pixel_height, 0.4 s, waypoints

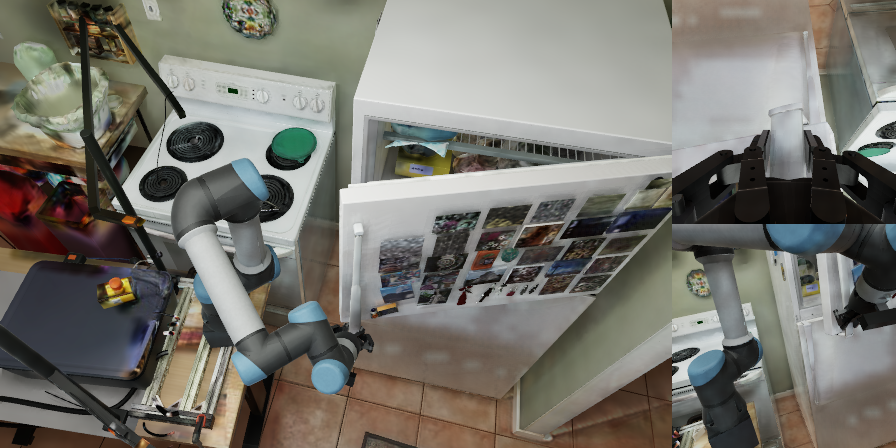R 52 1218 517, 22 70 67, -95 0 31, 29. Camera 1481, 0 81 58, 100 0 0

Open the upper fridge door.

R357341263500495500490
